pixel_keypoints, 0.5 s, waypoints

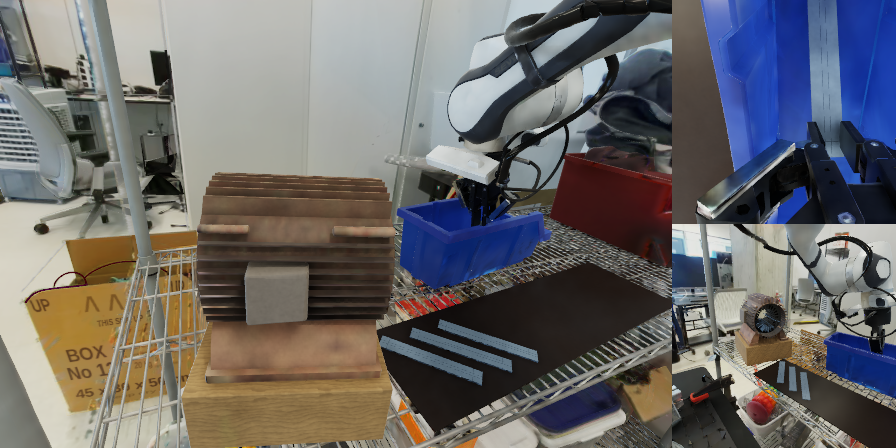R 304 -1 688, 14 85 51, -51 -38 77, 21. Camera 365, 7 -91 -42

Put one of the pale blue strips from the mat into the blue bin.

R650413500649495513641490490
